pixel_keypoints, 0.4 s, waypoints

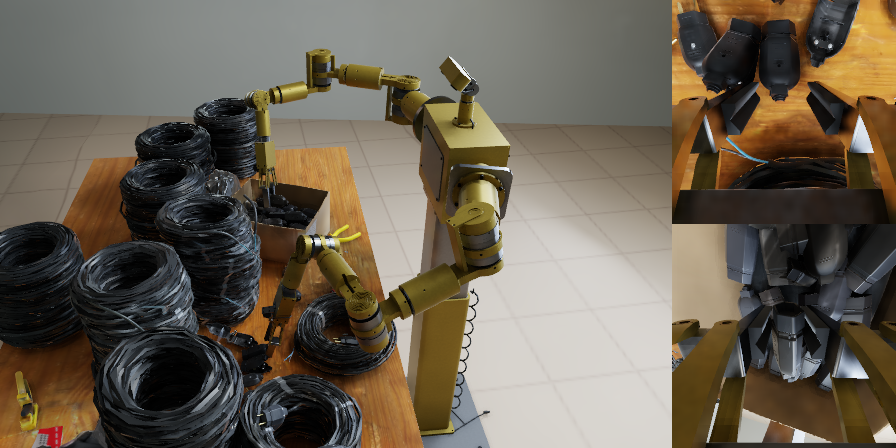R -245 -79 2184, 6 97 22, 31 -22 92, 29. L -200 361 1750, -31 81 51, -11 -56 82, 51. Camera 1326, 0 -83 -56

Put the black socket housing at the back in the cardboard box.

R431423502432472508435470496 L443642504433671506433702502
